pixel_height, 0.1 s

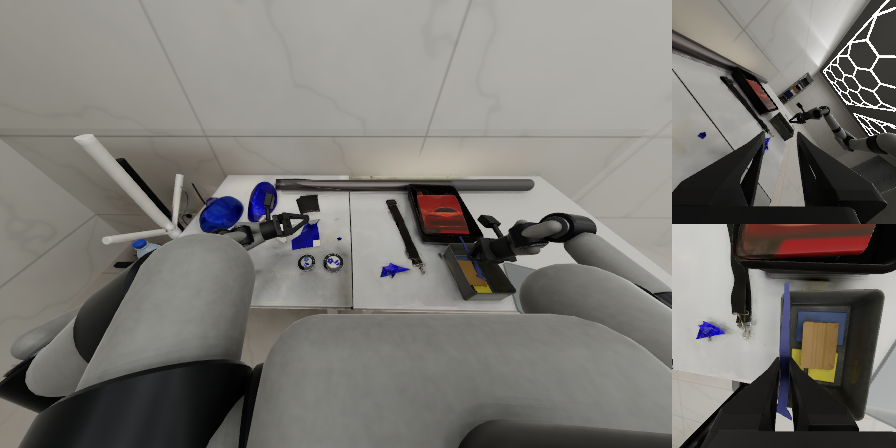R 447 523 351, -19 93 33, 98 18 4, 11. L -99 420 426, 94 -7 34, 16 -77 -62, 39. Base. Camera 648, 0 72 69, 100 0 0

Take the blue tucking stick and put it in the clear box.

R478259116496503493489 L305219227500500500502 B500500500
